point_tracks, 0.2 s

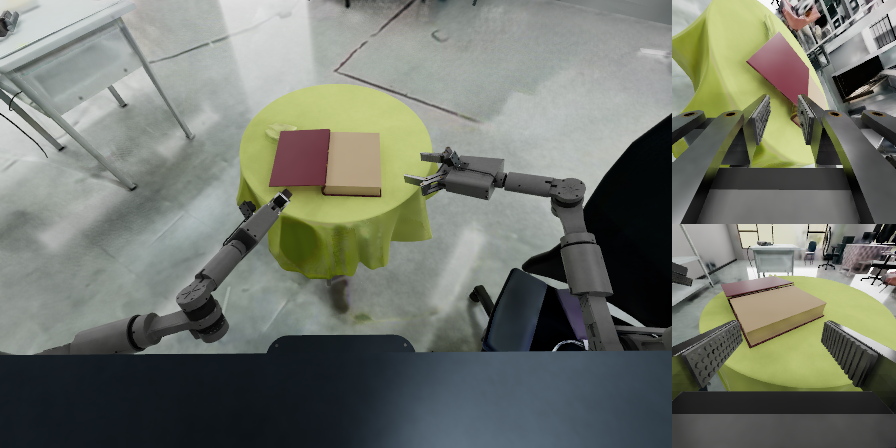R 200 -146 746, -75 -26 60, 57 -71 41, 80. L -133 -60 707, 27 -53 81, 64 -52 -56, 30. Base. Camera 656, -2 -52 -85
0: (460.8, 174.2, 0.673)
1: (404.2, 179.7, 0.725)
2: (422.2, 155.3, 0.767)
10: (257.7, 225.7, 0.610)
11: (287.3, 193.5, 0.693)
12: (276.2, 205.3, 0.721)
base: (0.000, 0.000, 0.000)

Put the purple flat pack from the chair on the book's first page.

0: (464.4, 178.2, 0.669)
1: (407.3, 182.3, 0.721)
2: (425.9, 158.1, 0.762)
10: (257.8, 225.8, 0.610)
11: (287.6, 193.3, 0.692)
12: (276.1, 205.5, 0.721)
